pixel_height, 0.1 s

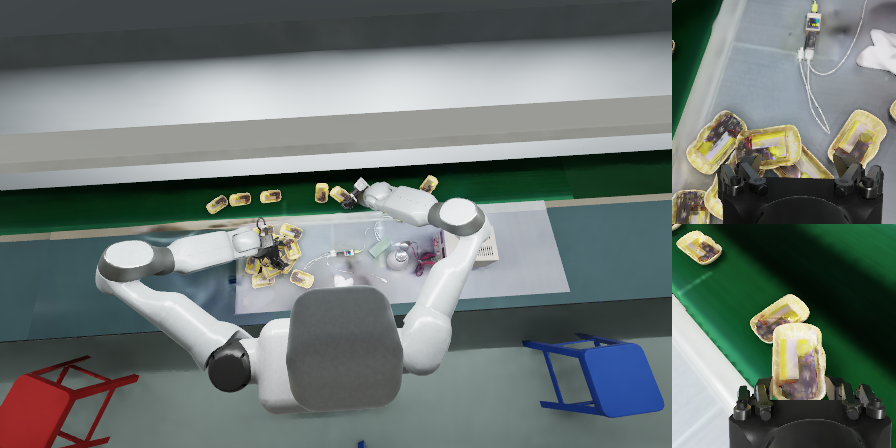R 28 1302 554, -39 86 32, 64 0 77, 57. L -211 1272 293, 36 93 9, 25 0 -97, 82. Camera 1374, -1 95 32, 100 1 0

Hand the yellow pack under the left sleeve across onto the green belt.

R347192067502515501482 L283258100500497502499
